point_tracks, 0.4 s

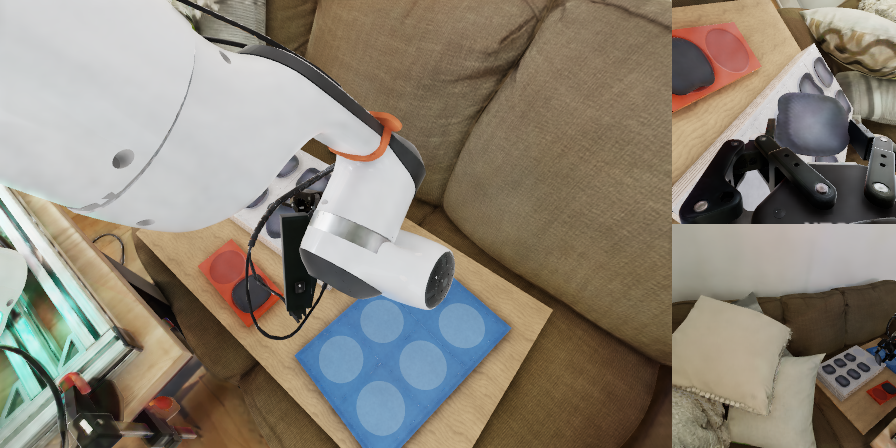R -90 -2 650, -61 -19 77, -1 -97 -25, 74. Camera 880, -11 -50 -86
0: (325.8, 237.1, 0.558)
1: (289.8, 246.5, 0.661)
2: (287.4, 198.8, 0.638)

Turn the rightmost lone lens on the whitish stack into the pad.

0: (291.7, 237.0, 0.540)
1: (266.0, 235.0, 0.646)
2: (253.2, 211.0, 0.622)
